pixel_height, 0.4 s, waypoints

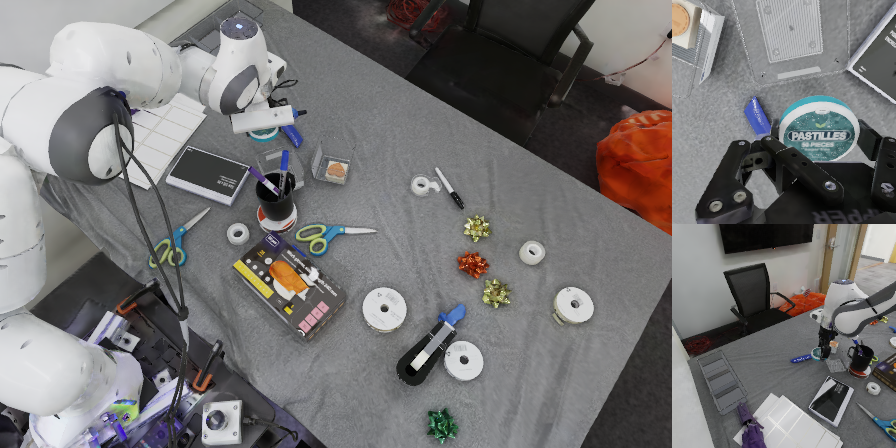R -186 945 750, -1 100 9, -98 1 -17, 78. Camera 1052, 0 89 45, 100 0 0

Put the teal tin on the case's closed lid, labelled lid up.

R199158080510542501460
